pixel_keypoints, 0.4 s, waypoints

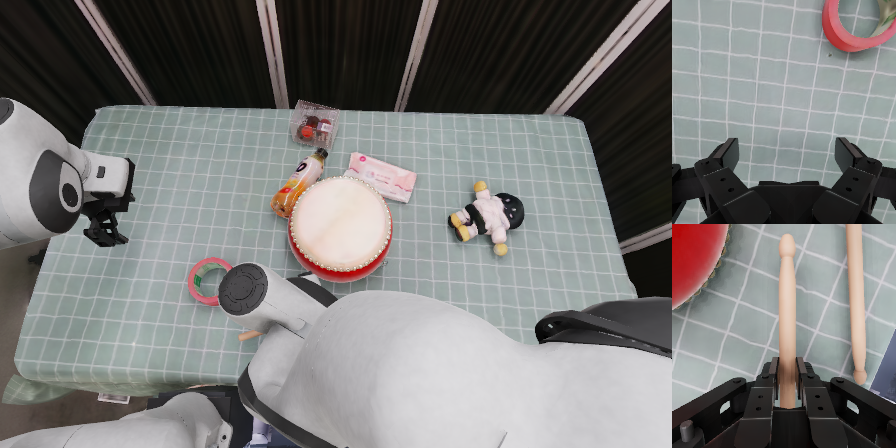R -91 203 767, 9 37 93, 30 88 -38, 14. L -430 -10 744, -1 37 93, 6 93 -37, 85. Camera 848, 1 -37 -93

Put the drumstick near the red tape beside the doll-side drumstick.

R471634505478639500482653507 L255454500287531499295457502
